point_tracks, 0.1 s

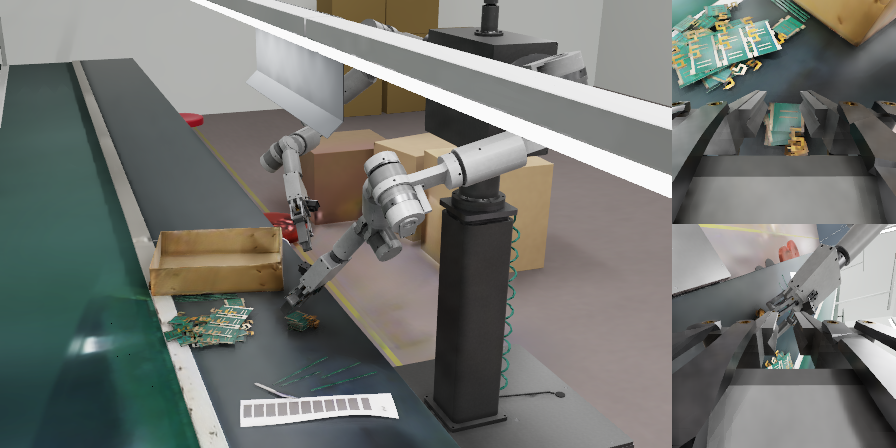R -79 45 2019, 16 77 -62, -25 -58 -78, 18. L -107 200 1959, -53 60 59, 56 -28 78, 38. Camera 917, 0 -94 -34
0: (298.9, 206.2, 2.093)
1: (307.1, 246.1, 2.034)
2: (302.9, 237.6, 2.004)
10: (317.8, 277.5, 1.888)
11: (299.6, 300.9, 1.982)
12: (285.5, 309.4, 1.936)

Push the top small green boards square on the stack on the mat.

0: (298.9, 206.2, 2.093)
1: (307.1, 246.3, 2.034)
2: (302.7, 237.4, 2.003)
10: (311.8, 274.3, 1.896)
11: (293.2, 301.9, 1.979)
12: (285.2, 306.7, 1.953)
